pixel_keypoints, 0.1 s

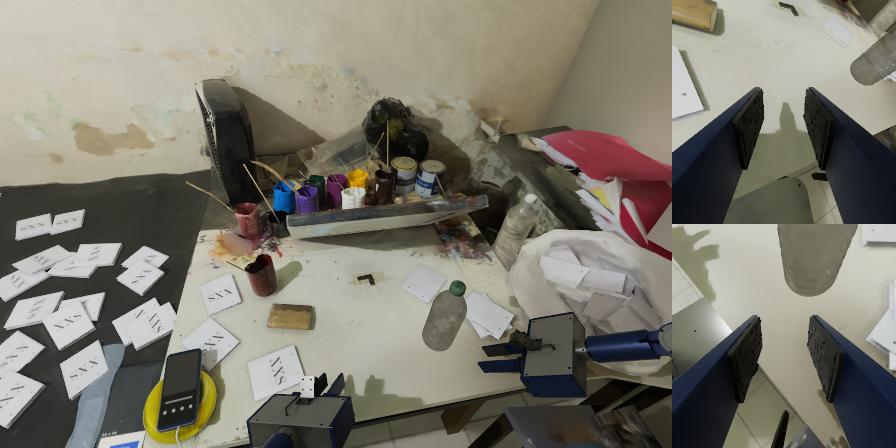R 325 287 681, -59 39 71, 53 -48 70, 34. L -8 320 647, 37 -4 93, 91 -17 -37, 31. Base. Camera 744, 0 -74 -67

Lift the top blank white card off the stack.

R721667540661693537666661540 L474790500511737500491735498 B500500499
